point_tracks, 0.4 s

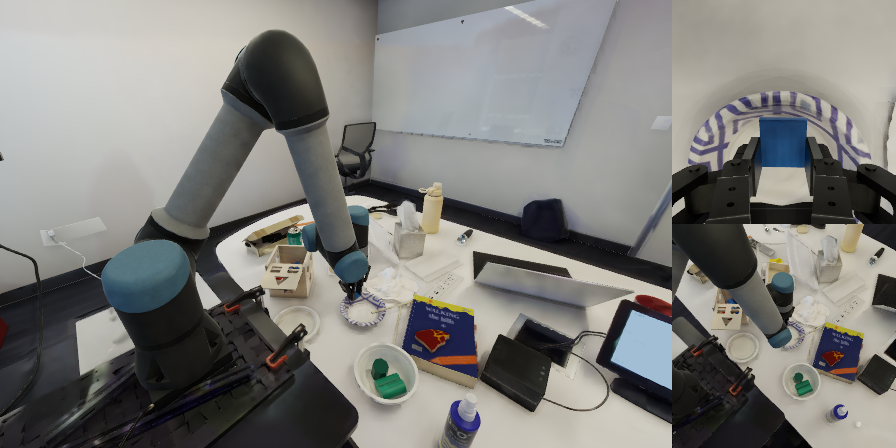R 64 228 858, 3 89 45, 70 -34 63, 27. Camera 663, -2 -89 -45
0: (355.5, 262.9, 0.803)
1: (350.5, 296.3, 0.843)
2: (359.7, 289.1, 0.873)

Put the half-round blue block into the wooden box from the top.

0: (322.6, 227.5, 0.848)
1: (323.9, 258.6, 0.899)
2: (328.4, 256.0, 0.911)
